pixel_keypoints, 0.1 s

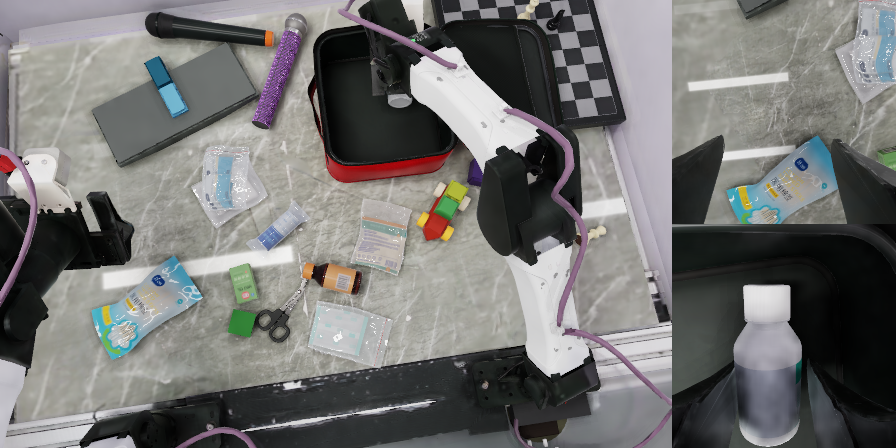R 124 -269 808, 16 -37 91, 98 -2 -18, 52. L -345 4 619, -3 -52 85, 100 -5 0, 85. Camera 767, -1 -20 -98

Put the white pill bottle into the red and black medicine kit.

R567277452549276459587272459 L217582500298501500226506500
